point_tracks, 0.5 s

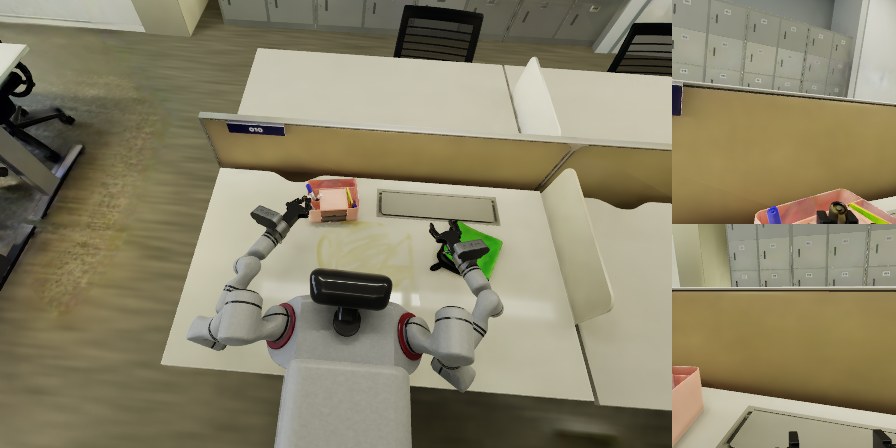R 368 4 1206, -22 -69 69, 97 -18 13, 63. L -106 -84 1228, 50 -65 57, 86 38 -33, 15. Camera 1203, 2 -49 -87
0: (457.7, 250.8, 1.123)
1: (430.5, 227.4, 1.201)
2: (452.8, 223.0, 1.212)
10: (286.3, 222.0, 1.160)
11: (310.2, 201.9, 1.222)
12: (302.0, 198.4, 1.234)

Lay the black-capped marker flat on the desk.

10: (279.4, 215.0, 1.098)
11: (303.1, 193.5, 1.164)
12: (298.1, 191.3, 1.170)
